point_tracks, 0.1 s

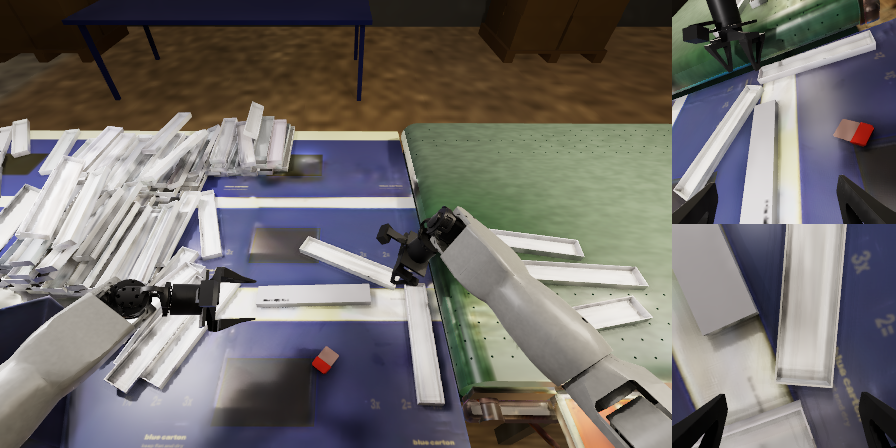R 161 113 853, -36 51 79, 37 -69 62, 81. L -175 154 673, 90 11 42, 4 94 -32, 72. Base. Camera 786, 0 -69 -73
0: (425.0, 246.7, 0.759)
1: (393.4, 283.7, 0.822)
2: (403.5, 253.1, 0.885)
10: (185.0, 299.3, 0.622)
11: (248.6, 323.5, 0.658)
12: (250.6, 277.4, 0.688)
base: (0.000, 0.000, 0.000)

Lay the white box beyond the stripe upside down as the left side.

0: (427.1, 245.1, 0.768)
1: (393.7, 280.4, 0.832)
2: (405.8, 251.0, 0.894)
10: (185.0, 299.3, 0.622)
11: (248.6, 323.6, 0.658)
12: (250.6, 277.3, 0.688)
